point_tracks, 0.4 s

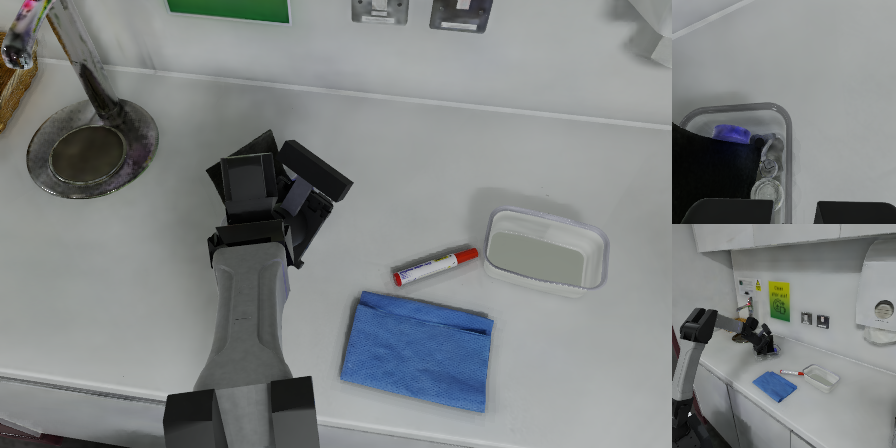R -54 18 789, 34 -19 92, 79 59 -17, 2. Camera 750, 0 -50 -86
0: (259.4, 257.1, 0.678)
1: (292.3, 232.2, 0.791)
2: (304.1, 241.1, 0.787)

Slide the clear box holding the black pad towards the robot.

0: (263.4, 261.4, 0.677)
1: (286.7, 231.5, 0.793)
2: (314.5, 251.3, 0.784)
